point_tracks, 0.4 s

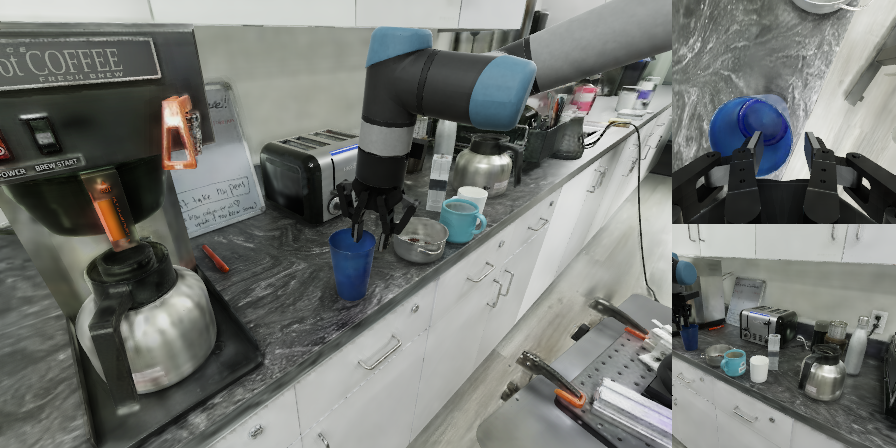R 59 21 549, -6 85 53, 88 30 -38, 38. Camera 425, -2 -87 -49
0: (380.6, 170.1, 0.485)
1: (355.6, 230.8, 0.560)
2: (386.8, 241.6, 0.538)

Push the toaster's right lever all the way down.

0: (381.7, 158.4, 0.476)
1: (355.7, 221.4, 0.551)
2: (387.4, 232.3, 0.529)
